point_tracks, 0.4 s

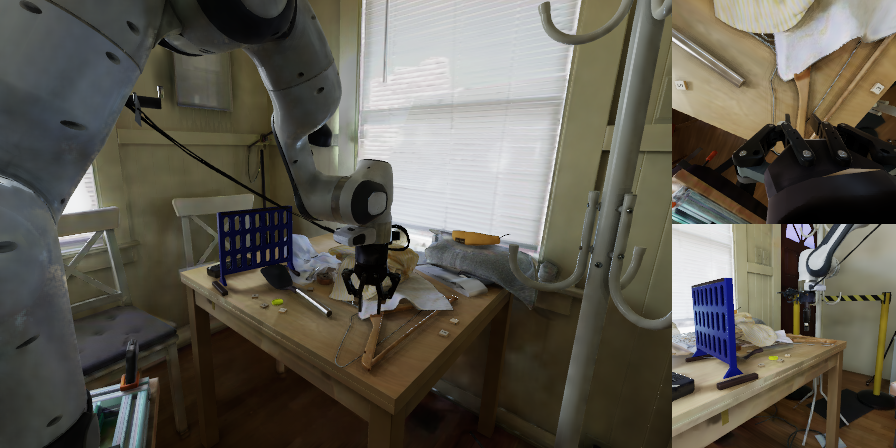R 81 200 785, -1 97 23, 97 6 -22, 40. Camera 443, 1 -97 -23
0: (371.5, 260.2, 0.757)
1: (357.3, 306.2, 0.792)
2: (382.3, 309.2, 0.778)

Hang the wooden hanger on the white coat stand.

0: (373.3, 264.4, 0.765)
1: (359.0, 309.9, 0.798)
2: (383.9, 313.0, 0.785)
